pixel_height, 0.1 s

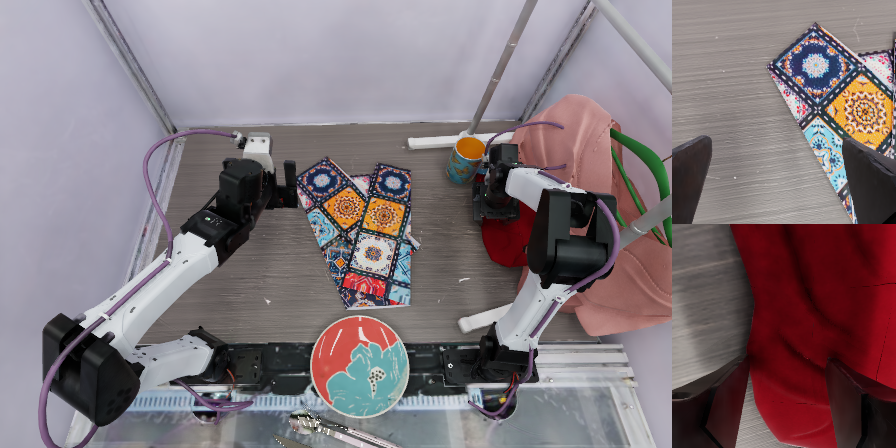R 401 834 478, 25 93 28, 97 -23 -13, 54. L -157 635 466, 12 42 90, 99 -4 -12, 92. Camera 857, -2 87 49, 100 3 0

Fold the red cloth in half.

R490223015499499504488 L273183222
